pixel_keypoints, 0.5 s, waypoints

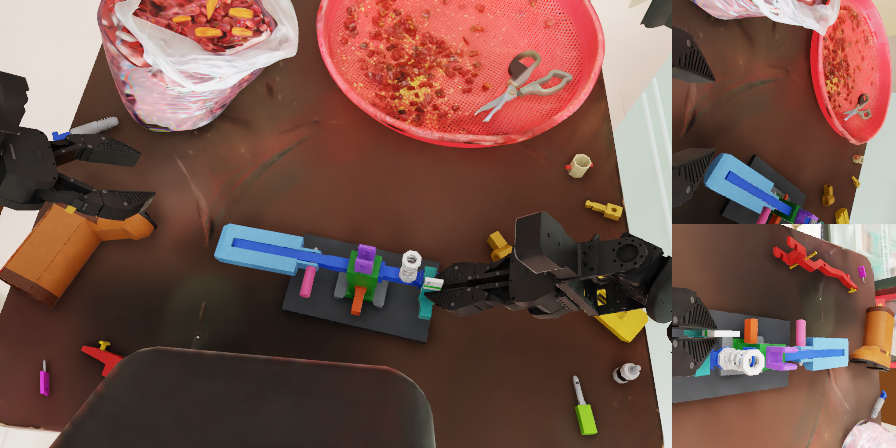R 136 91 746, -70 20 68, 18 -87 45, 7. L -262 -60 748, 67 2 74, 42 81 -41, 64. Camera 819, 0 -45 -89

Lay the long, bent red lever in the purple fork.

R722566444629606448632566454 L204463509306507501297444493
